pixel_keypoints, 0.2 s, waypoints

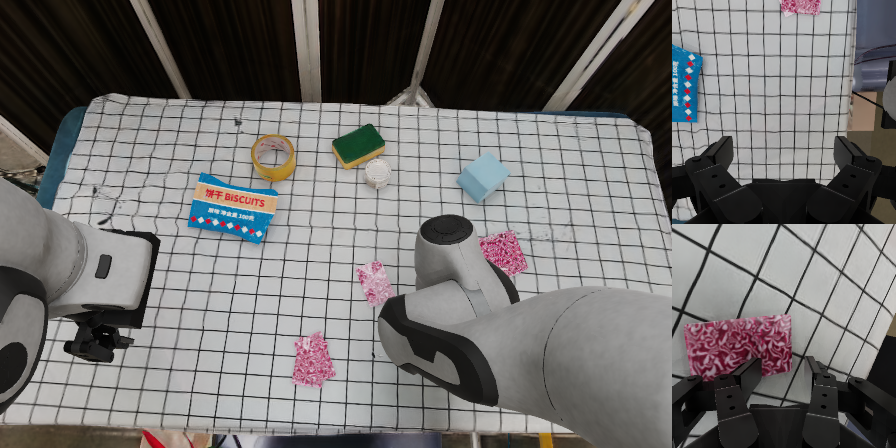R 201 232 792, 16 69 70, 36 62 -69, 40. L -261 103 539, 0 37 93, -6 93 -37, 85. Camera 846, 1 -36 -93

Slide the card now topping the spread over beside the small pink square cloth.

R607629504598663503615700503
